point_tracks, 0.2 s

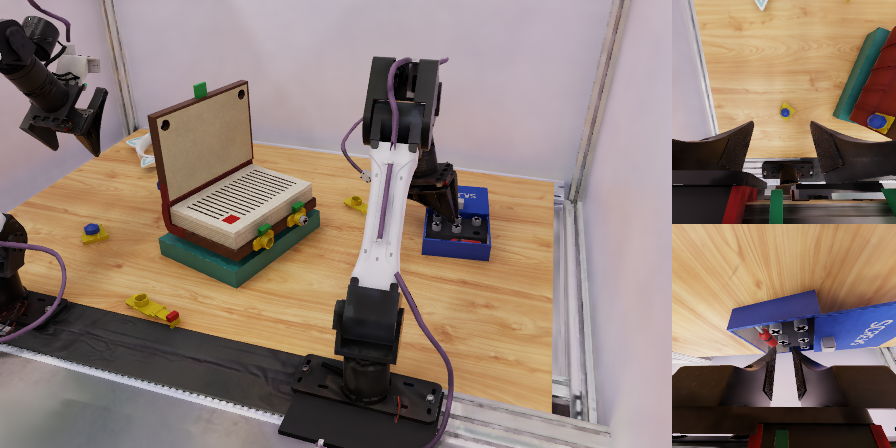R 215 -20 1122, 23 88 42, 43 -48 77, 25. L -483 -147 1089, 19 42 89, 95 16 -27, 89. Camera 623, 0 -86 -52
0: (439.1, 155.5, 1.071)
1: (445.4, 219.2, 1.104)
2: (452.1, 208.3, 1.139)
10: (34.1, 106.2, 0.982)
11: (100.5, 148.2, 1.074)
12: (51.6, 141.1, 1.104)

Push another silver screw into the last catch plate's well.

0: (441.0, 162.7, 1.074)
1: (447.2, 226.0, 1.108)
2: (453.6, 215.0, 1.142)
10: (34.1, 106.3, 0.982)
11: (100.7, 148.2, 1.074)
12: (51.6, 141.1, 1.104)
